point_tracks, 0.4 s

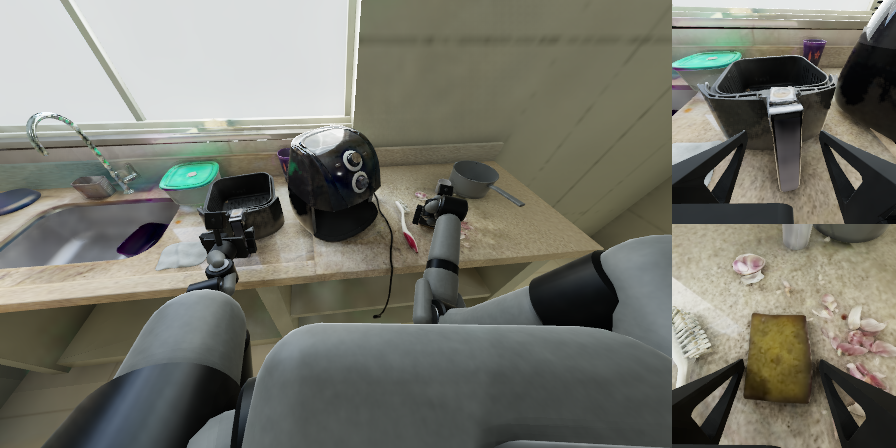R 346 -10 757, 24 11 96, 93 27 -26, 89. L -298 22 634, -7 -50 86, 100 -5 5, 89. Base. Camera 545, 1 -70 -71
0: (439.9, 216.6, 0.641)
1: (416.5, 217.3, 0.771)
2: (448.4, 225.4, 0.742)
10: (221.2, 256.6, 0.531)
11: (255.5, 230.3, 0.637)
12: (218.4, 232.3, 0.631)
base: (0.000, 0.000, 0.000)

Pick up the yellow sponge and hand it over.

0: (439.9, 216.7, 0.641)
1: (416.5, 217.5, 0.772)
2: (448.4, 225.5, 0.743)
10: (208.7, 253.1, 0.507)
11: (251.8, 229.8, 0.610)
12: (215.1, 228.1, 0.616)
